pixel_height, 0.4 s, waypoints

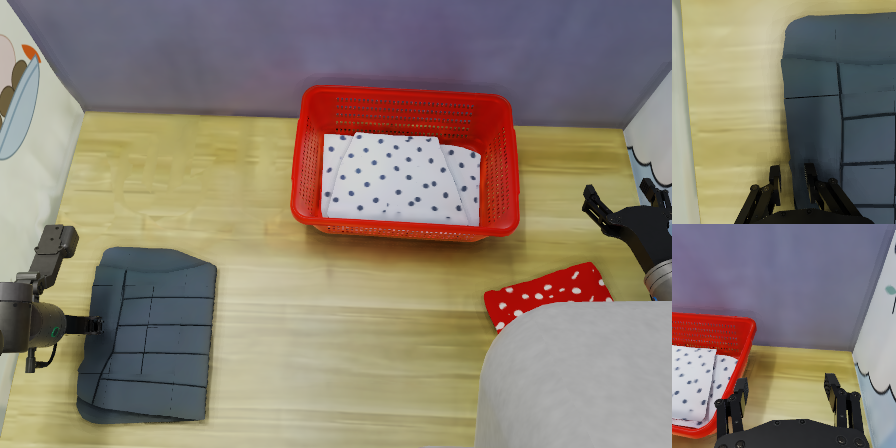R 379 762 434, -14 27 95, 99 2 14, 72. L -379 951 304, -1 96 28, 100 0 1, 24. Camera 980, 0 89 45, 100 0 0

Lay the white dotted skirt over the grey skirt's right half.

L124259154502502502501
